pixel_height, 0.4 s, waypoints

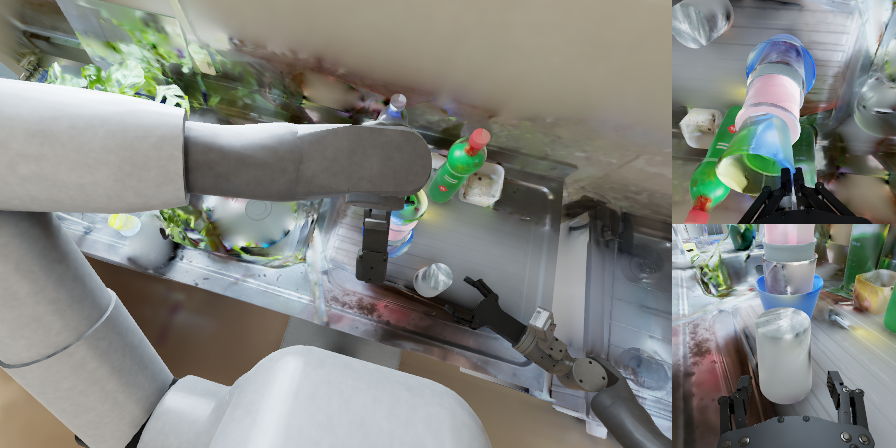R 273 730 74, -77 18 62, 63 0 78, 72. L 91 529 220, 18 95 26, -97 13 19, 2. Camera 923, 0 95 31, 100 0 0

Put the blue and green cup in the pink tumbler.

R459295193500500500501 L385204373500500500498
